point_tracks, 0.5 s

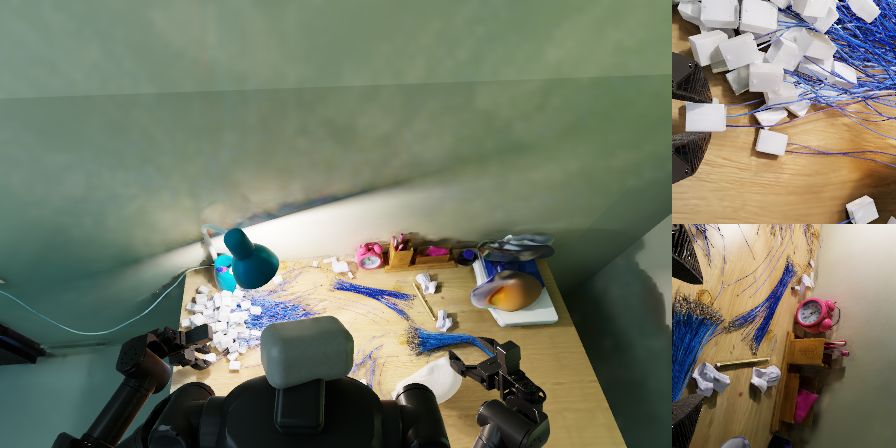R 368 348 1185, -35 -30 89, 92 -30 26, 92. L -411 432 1301, 31 46 83, 24 81 -53, 24. Camera 1388, 3 -56 -83
0: (489.5, 368.0, 1.078)
1: (445.2, 349.9, 1.170)
2: (477.4, 335.7, 1.199)
10: (185.4, 350.9, 1.201)
11: (208.9, 365.0, 1.289)
12: (208.0, 351.5, 1.313)

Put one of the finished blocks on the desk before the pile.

10: (178.9, 352.4, 1.199)
11: (200.6, 367.9, 1.285)
12: (202.6, 361.6, 1.296)
